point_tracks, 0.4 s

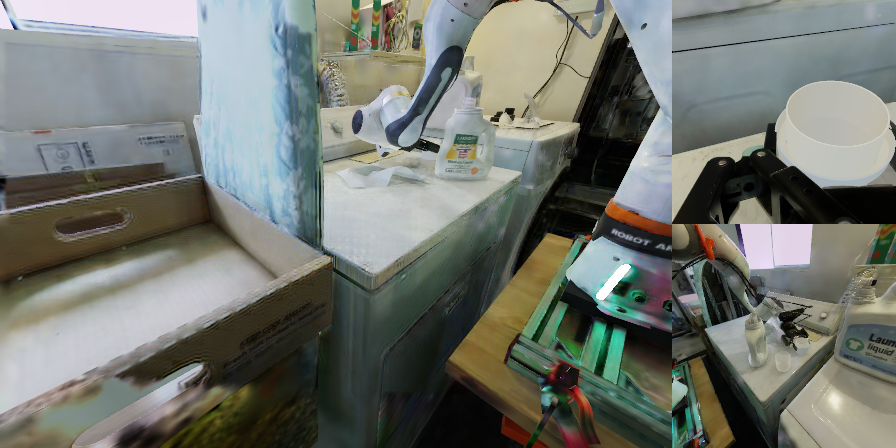R 348 -271 973, 84 8 54, 47 40 -79, 73. Camera 247, -1 -89 -46
0: (409.3, 140.7, 0.908)
1: (423.1, 146.5, 1.009)
2: (442.3, 151.2, 0.937)

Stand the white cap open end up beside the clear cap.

0: (409.4, 140.3, 0.906)
1: (421.7, 145.7, 1.013)
2: (444.3, 151.3, 0.928)
